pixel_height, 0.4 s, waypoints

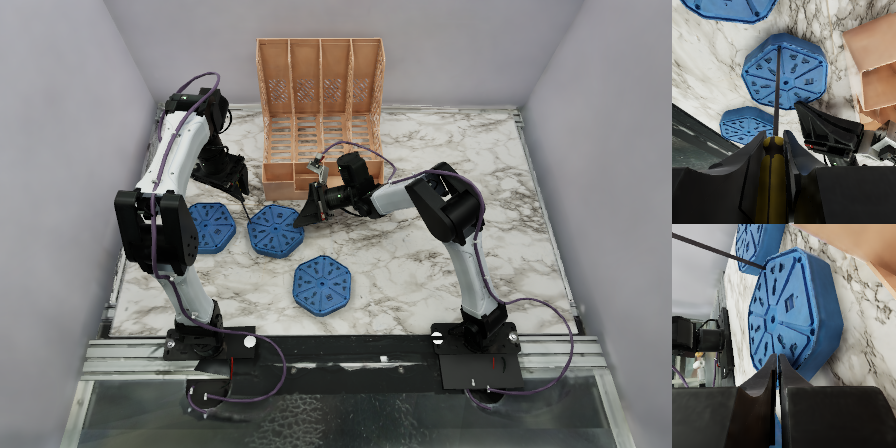R -66 923 515, -95 31 -9, 23 84 48, 0. L -194 794 515, 5 100 -2, 36 0 93, 17. Camera 967, 3 88 48, 100 -3 0

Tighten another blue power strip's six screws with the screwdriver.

R299223036499501496500 L238195165498521499483
